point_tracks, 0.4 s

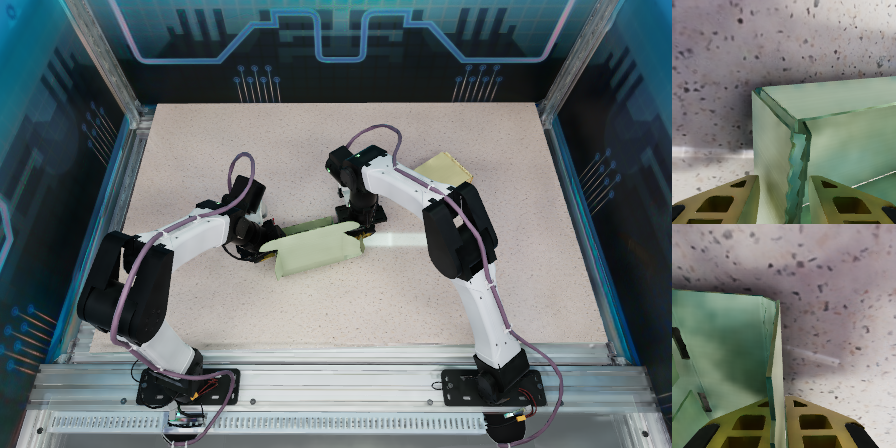R 52 28 1049, -3 58 81, 96 -22 19, 1. L -135 59 1018, 37 30 88, 87 -44 -22, 26. Camera 946, 0 -50 -86
0: (362.3, 204.1, 0.952)
1: (354.2, 236.8, 1.047)
2: (362.5, 234.8, 1.051)
10: (247.8, 235.1, 0.912)
11: (285.0, 245.4, 1.013)
12: (268.2, 254.0, 1.023)

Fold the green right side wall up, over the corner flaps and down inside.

0: (360.7, 203.7, 0.951)
1: (354.5, 237.6, 1.045)
2: (362.6, 235.6, 1.048)
10: (247.1, 233.4, 0.915)
11: (284.5, 244.0, 1.015)
12: (267.4, 252.7, 1.025)
